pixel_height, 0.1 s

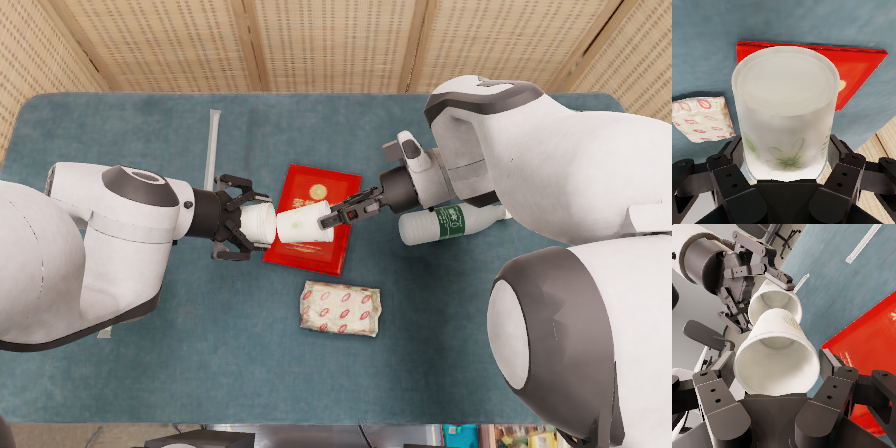R -6 726 292, -92 31 -26, 12 82 55, 71. L -118 739 287, 70 70 14, 0 -20 98, 71. Camera 874, 1 93 36, 100 -1 0

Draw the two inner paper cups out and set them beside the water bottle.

R330219149500500500501 L264223134500500500500
